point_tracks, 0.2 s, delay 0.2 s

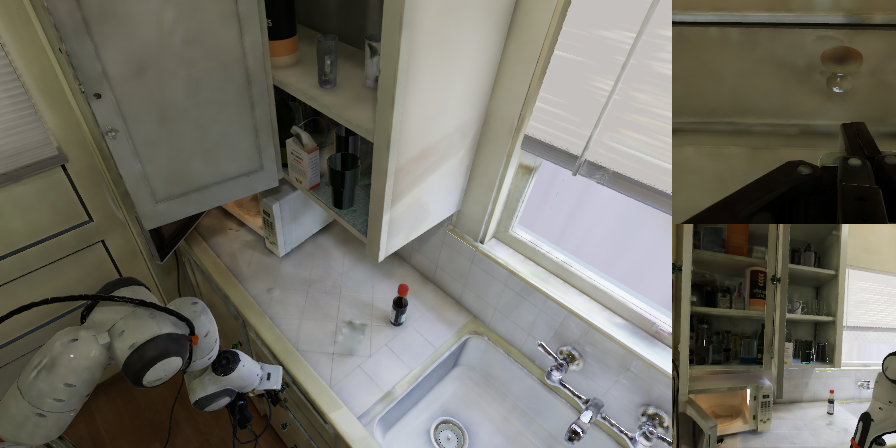R -190 530 1275, 23 56 80, -65 -52 55, 0. Camera 1098, 0 -74 -68
0: (260.2, 384.5, 1.180)
1: (276.7, 396.4, 1.270)
2: (273.0, 391.5, 1.281)

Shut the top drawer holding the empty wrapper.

0: (262.6, 382.7, 1.181)
1: (279.0, 394.9, 1.270)
2: (275.4, 390.1, 1.281)
